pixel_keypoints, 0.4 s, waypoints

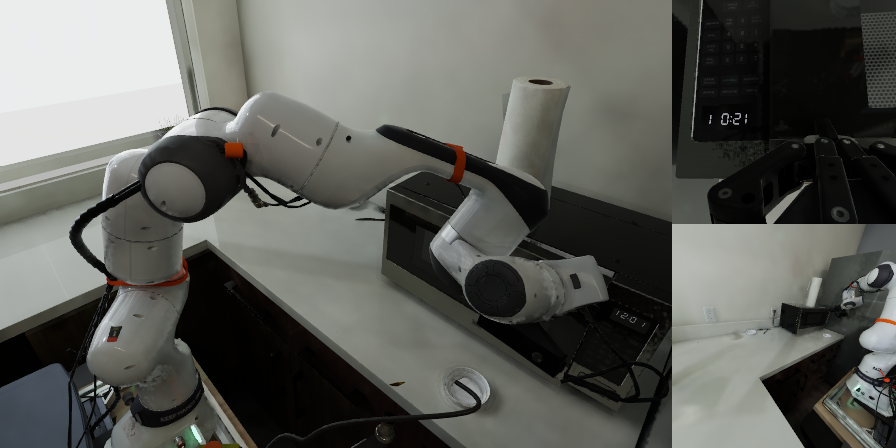R 424 129 714, 69 16 70, -59 -43 68, 1. Camera 751, 0 -85 -53

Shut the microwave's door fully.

R714594515740604512726592516
